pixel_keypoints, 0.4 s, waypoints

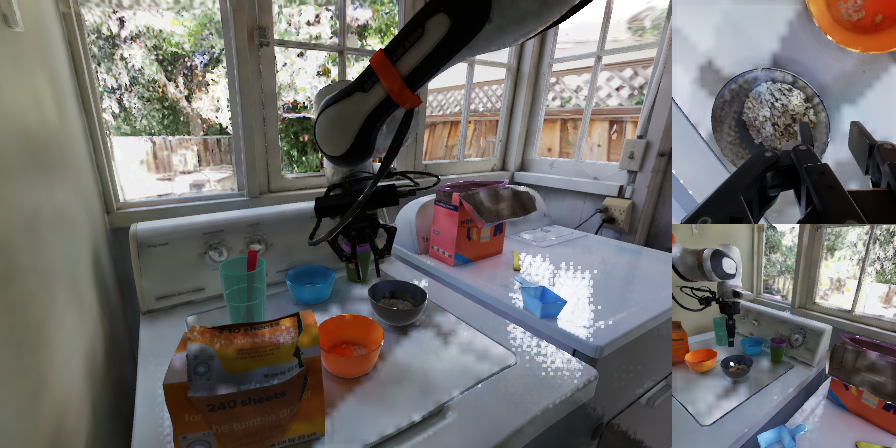R 64 94 639, 20 95 25, -97 17 16, 33. Camera 396, -1 -96 -29

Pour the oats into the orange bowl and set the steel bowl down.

R515492534542572529516579532
